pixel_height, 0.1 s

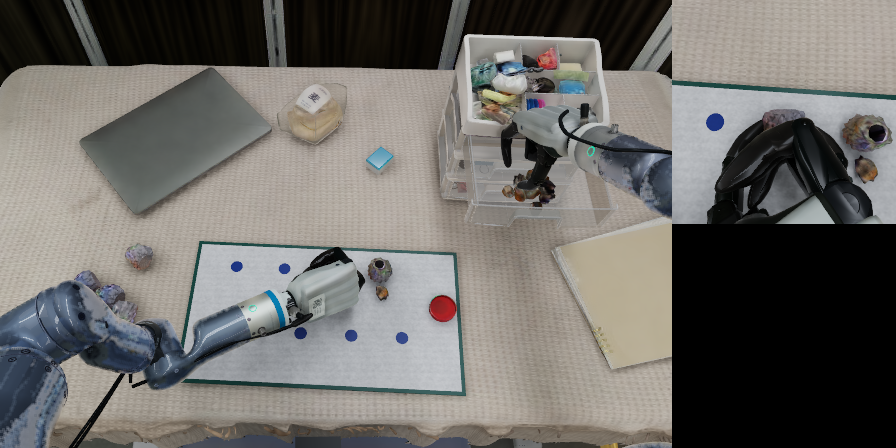R 274 689 472, -40 89 -22, -26 12 96, 36, tips -17 94 116, -31 128 135, -30 80 81, -46 82 72, -61 84 62. L 3 852 395, -2 83 56, 100 0 3, 33, tips 22 97 113, 42 128 131, 35 83 74, 52 79 71, 66 78 58. Camera 871, 1 87 49, 100 -1 0

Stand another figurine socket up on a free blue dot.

R516174182500500500506t500501499i500500500r500500500 L330264031500499500467t500500500
